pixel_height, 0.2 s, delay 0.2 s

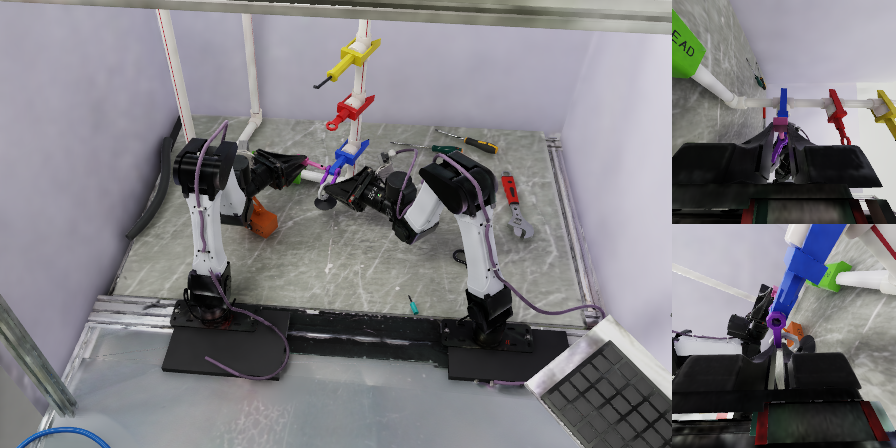R -19 1030 1064, -79 -2 61, 25 90 36, 10. L -98 1014 1146, 65 -1 76, 0 -100 -1, 19. Camera 1165, -1 74 68, 100 1 0

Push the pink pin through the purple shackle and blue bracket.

R331188135500500500490 L300161152500500500481
